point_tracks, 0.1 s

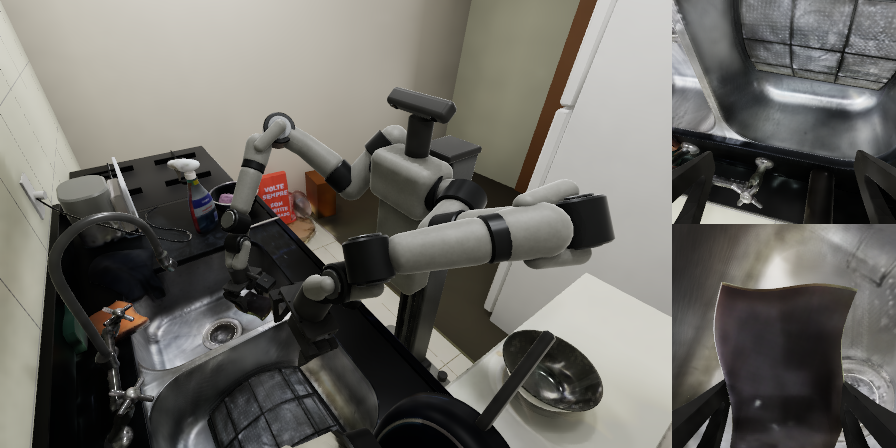R -248 230 970, 19 86 47, -46 51 -73, 68. L -80 205 582, -41 76 51, 53 65 -54, 89. Base. Camera 843, 0 -83 -56
0: (238.9, 269.5, 0.913)
1: (261.7, 291.9, 1.002)
2: (242.5, 312.0, 0.938)
10: (316.6, 295.7, 0.521)
11: (305.9, 366.3, 0.553)
12: (277.6, 314.5, 0.612)
base: (0.000, 0.000, 0.000)

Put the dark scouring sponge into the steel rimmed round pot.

0: (232.7, 253.9, 0.891)
1: (256.0, 278.6, 0.978)
2: (237.1, 297.2, 0.918)
10: (316.5, 295.6, 0.521)
11: (306.1, 366.4, 0.553)
12: (277.5, 314.3, 0.612)
